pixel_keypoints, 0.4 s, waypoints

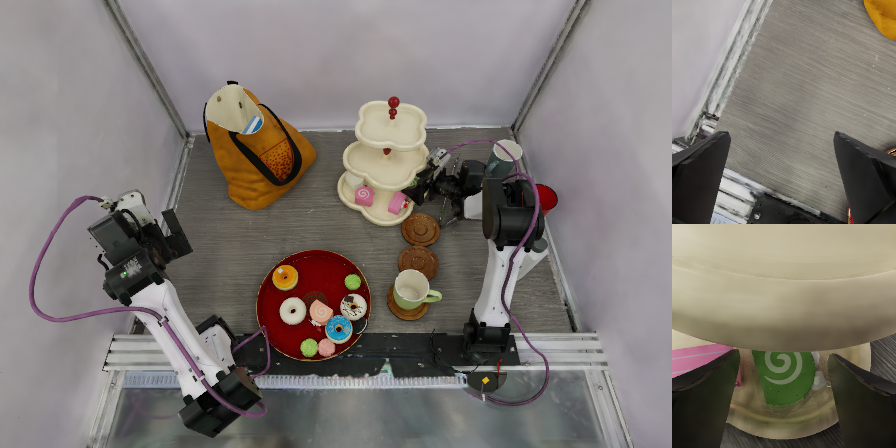R 234 -128 1122, -76 -40 52, 62 -69 37, 71. L -391 52 820, -29 -27 92, 91 -38 18, 86. Camera 963, -4 -50 -86

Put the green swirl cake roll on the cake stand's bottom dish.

R623461469576457468593423473 L329586514376545503326548528
